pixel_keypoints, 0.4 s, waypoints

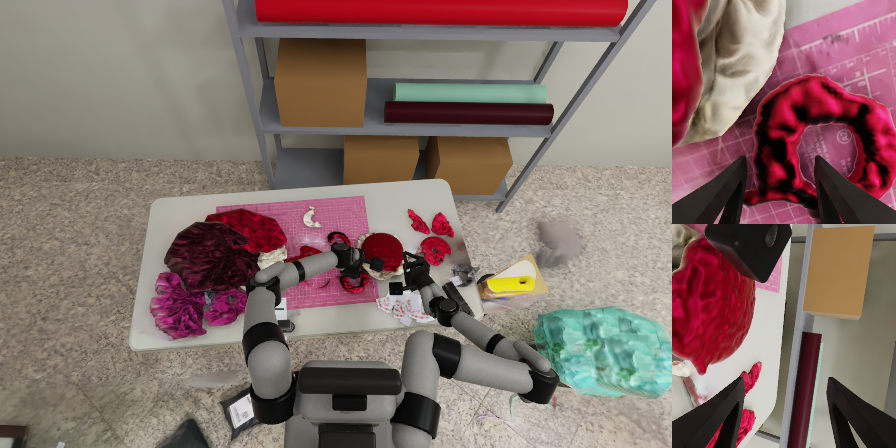R 232 119 1297, -38 -58 72, -12 -74 -66, 53. L 69 174 1420, 17 53 83, -24 84 -49, 43. Camera 1344, 0 -49 -87

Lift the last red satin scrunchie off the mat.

R590590499570565501570539495 L516551503517586502522559505
